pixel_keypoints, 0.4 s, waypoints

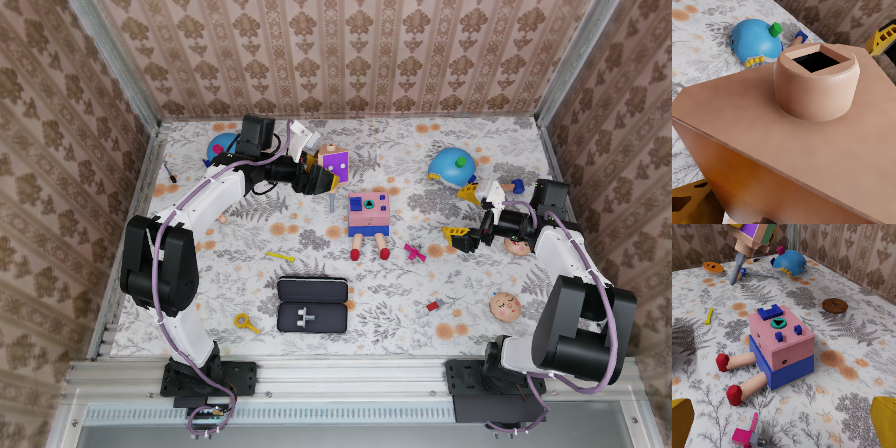R 255 -24 895, -85 -23 47, 45 -79 42, 92. L -17 -110 921, 88 4 47, 40 45 -80, 62. Camera 958, -3 -49 -87

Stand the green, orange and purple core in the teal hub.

R677503500611512501626456498 L461400489518420488515401446
